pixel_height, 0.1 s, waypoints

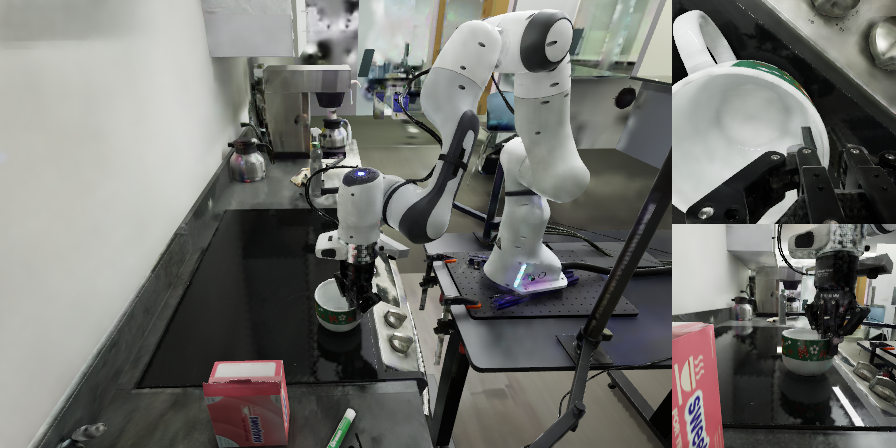R 46 599 619, 0 100 0, 64 0 -77, 12. Camera 670, 0 50 87, 100 0 0

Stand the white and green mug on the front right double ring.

R356311073500501500488
